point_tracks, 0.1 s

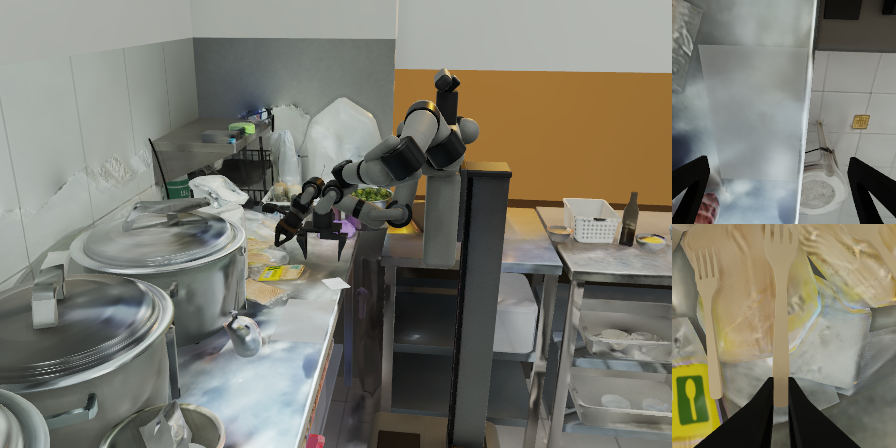R -196 65 2060, -52 75 41, 26 -32 91, 9. L -38 89 1694, -2 94 33, 99 5 -11, 89. Camera 833, 0 -94 -34
0: (295.5, 216.4, 2.011)
1: (276.6, 244.6, 2.047)
2: (279.6, 241.6, 2.073)
10: (322.8, 215.2, 1.654)
11: (341.9, 257.2, 1.688)
12: (303.1, 254.9, 1.700)

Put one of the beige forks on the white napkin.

0: (295.9, 212.9, 2.007)
1: (277.1, 240.9, 2.045)
2: (279.6, 238.2, 2.068)
